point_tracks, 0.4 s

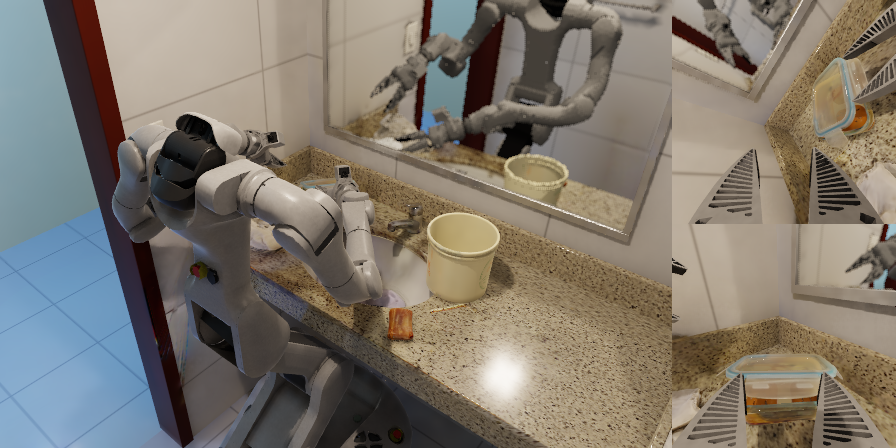R -11 -122 1899, -20 -23 95, 98 -12 18, 96. L -181 -230 1872, 36 0 93, 20 98 -8, 72. Camera 1087, 0 -83 -56
0: (340.4, 193.3, 1.785)
1: (315.4, 188.6, 1.889)
2: (350.0, 184.8, 1.909)
10: (262.2, 148.2, 1.760)
11: (282.8, 166.6, 1.868)
12: (277.3, 139.1, 1.876)

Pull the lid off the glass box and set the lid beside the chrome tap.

0: (339.8, 196.2, 1.789)
1: (315.7, 195.2, 1.896)
2: (348.8, 191.3, 1.916)
10: (262.1, 148.1, 1.760)
11: (282.8, 166.5, 1.868)
12: (277.3, 139.1, 1.876)
